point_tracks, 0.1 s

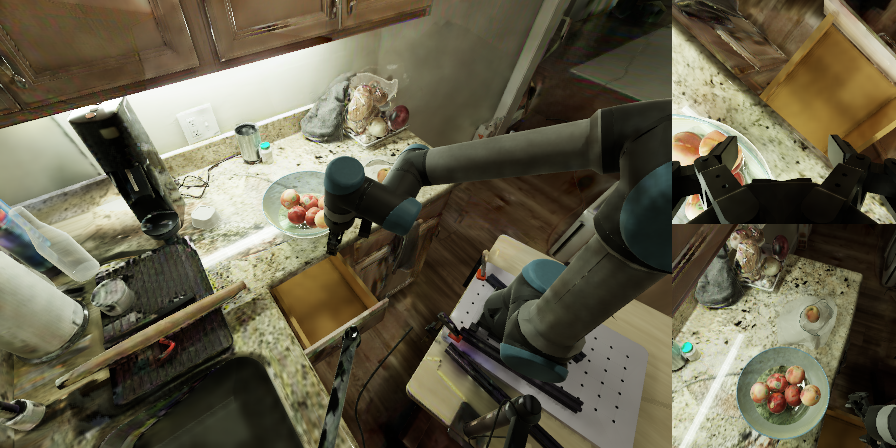R 3 35 843, -4 45 89, -25 86 -44, 80. Camera 832, 0 -64 -77
0: (339.6, 215.8, 0.736)
1: (341.7, 221.0, 0.865)
2: (332.6, 253.5, 0.821)

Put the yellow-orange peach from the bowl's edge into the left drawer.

0: (330.6, 195.0, 0.788)
1: (339.4, 208.6, 0.912)
2: (322.3, 234.3, 0.865)
